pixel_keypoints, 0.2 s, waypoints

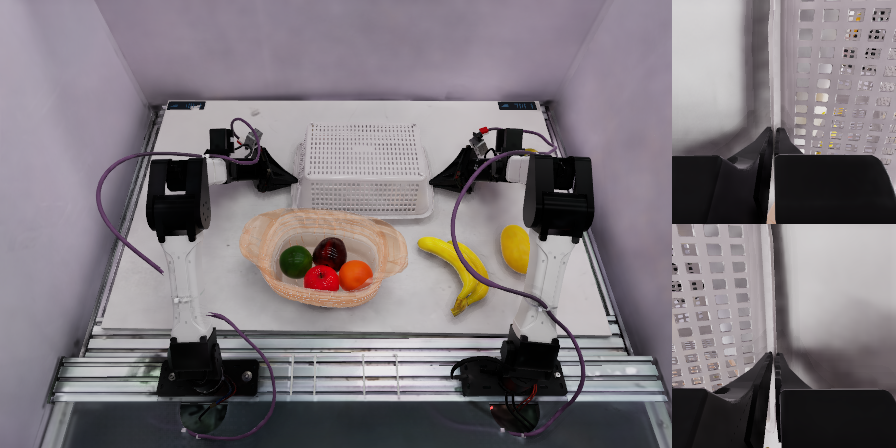R 253 -111 1133, -77 -9 63, 50 52 69, 4. L -113 -115 1139, 86 -8 51, 39 -55 -74, 5. Camera 933, -2 -52 -85

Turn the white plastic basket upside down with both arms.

R642439510595433507597439503 L416438506460432513457437508
